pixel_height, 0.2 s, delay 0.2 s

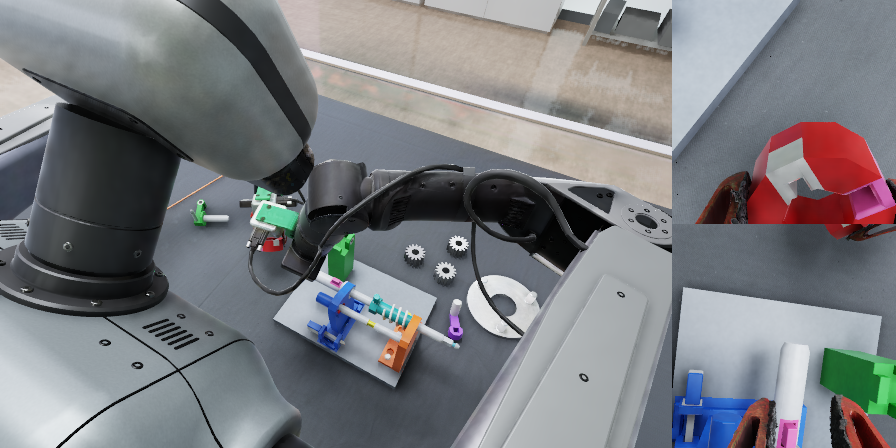R -44 500 374, -22 90 37, 38 -27 88, 17. L -128 620 496, 2 74 -67, -100 -1 -4, 44. Camera 696, 0 76 66, 100 0 0

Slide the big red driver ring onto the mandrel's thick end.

R308253196500500500499 L275246082453451519456
